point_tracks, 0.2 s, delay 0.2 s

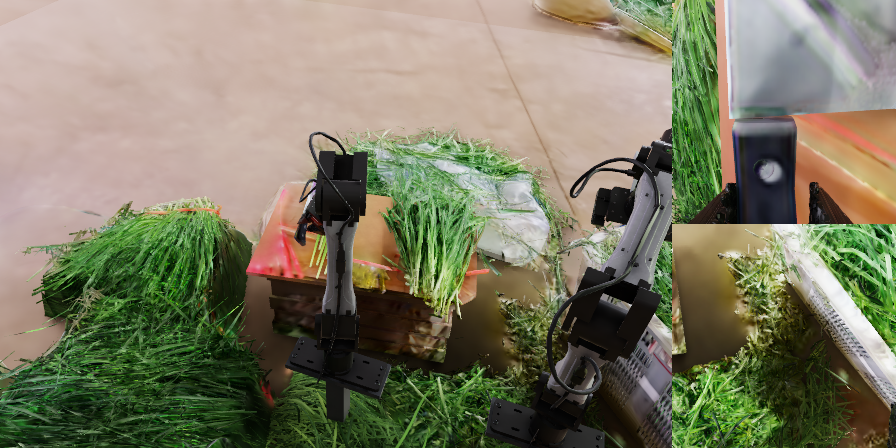R 539 7 999, 19 36 91, 93 24 -29, 94. L -80 0 1419, -64 29 71, 68 63 37, 29. Camera 976, 0 -76 -65
0: (648.5, 201.9, 0.890)
1: (593.9, 220.4, 1.016)
2: (660.4, 235.2, 0.983)
10: (334.9, 210.1, 1.334)
11: (312.2, 230.0, 1.428)
12: (299.0, 218.1, 1.410)

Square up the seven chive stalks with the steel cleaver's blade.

0: (648.4, 201.9, 0.890)
1: (593.8, 220.4, 1.016)
2: (660.4, 235.2, 0.983)
10: (341.3, 208.5, 1.344)
11: (315.2, 223.4, 1.435)
12: (309.9, 218.7, 1.428)
